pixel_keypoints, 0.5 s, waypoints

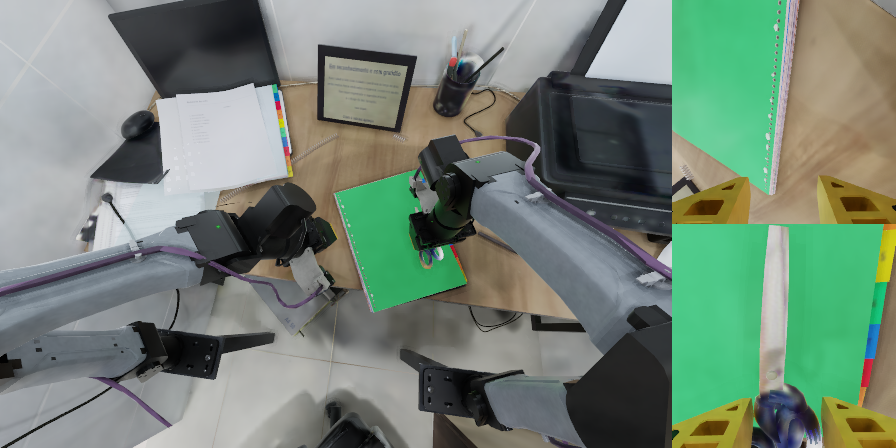R 193 30 568, 5 35 93, 97 -23 3, 30. L -26 37 558, 54 7 84, -74 53 43, 29. Camera 628, -5 -34 -94

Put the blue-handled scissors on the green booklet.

R612489500588524501597520499 L445528503476540506495521504
